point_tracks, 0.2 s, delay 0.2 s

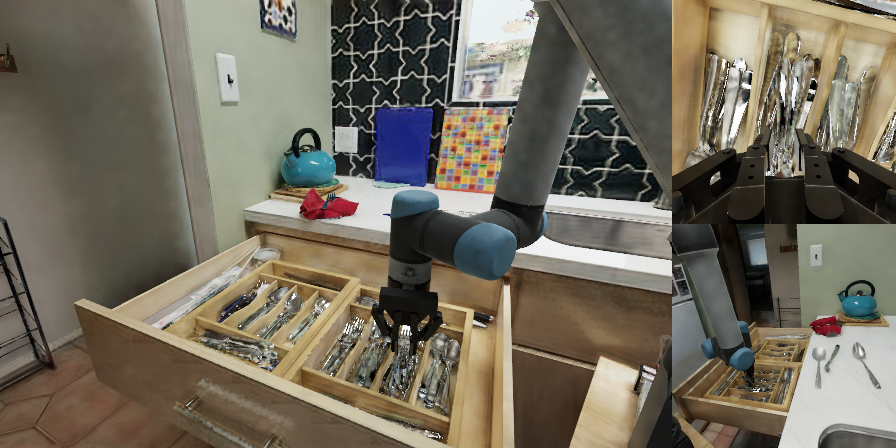R 131 236 629, 1 94 33, -97 -7 21, 20. Camera 301, -1 -94 -33
0: (407.9, 291.8, 0.589)
1: (414.5, 347.4, 0.625)
2: (393.3, 344.3, 0.633)

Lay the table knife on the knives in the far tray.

0: (406.8, 251.5, 0.614)
1: (413.2, 306.7, 0.651)
2: (392.9, 305.5, 0.656)
